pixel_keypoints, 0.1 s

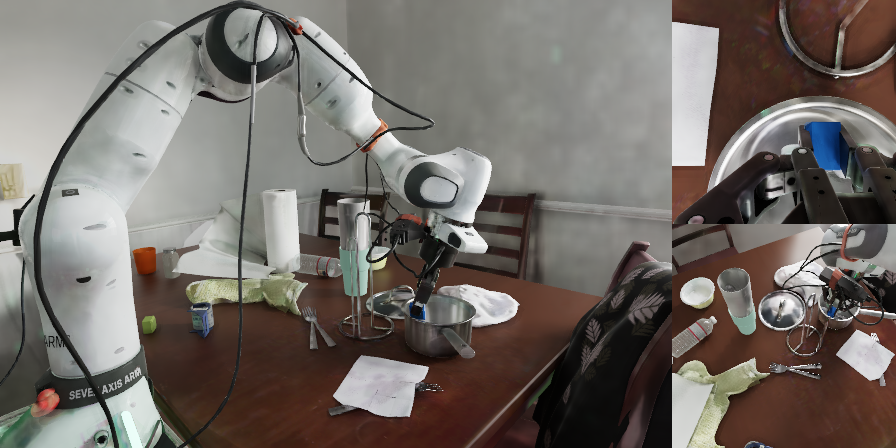R 176 182 872, -28 92 29, 29 -21 93, 23. Camera 443, -4 -98 -21

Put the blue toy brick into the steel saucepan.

R600567505582643516583637492
